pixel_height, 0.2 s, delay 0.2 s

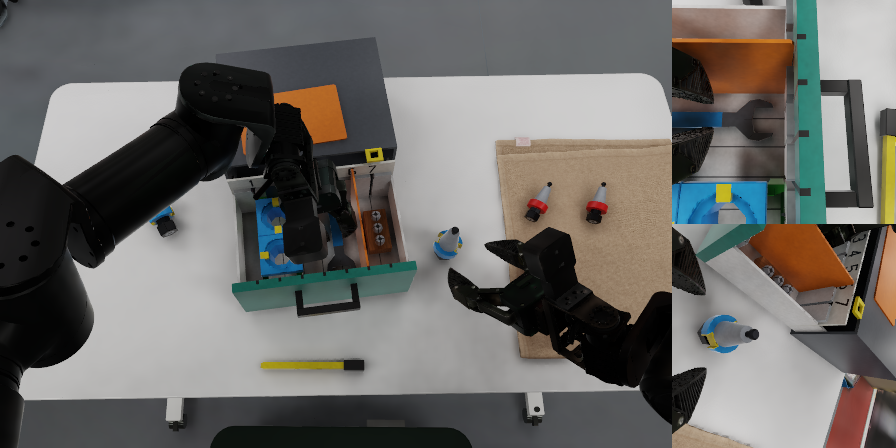R 197 775 269, -42 64 64, 83 0 55, 67. L -9 789 317, 24 97 -8, -97 22 -12, 23. Camera 850, -1 92 39, 100 1 0

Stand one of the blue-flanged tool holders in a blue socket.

R469259075500500500499 L333210148501500499499
